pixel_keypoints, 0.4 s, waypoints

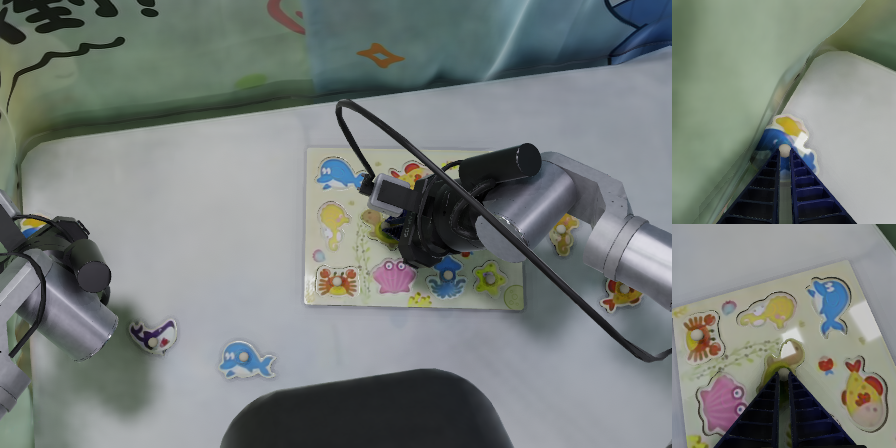R 72 2 1146, -55 7 83, 27 -93 26, 11. L -403 20 1147, -39 -27 88, 78 -61 16, 11. Camera 1134, 0 -25 -97

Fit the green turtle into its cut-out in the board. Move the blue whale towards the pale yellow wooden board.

R616497505553513503557493500 L214563500212515499200528501
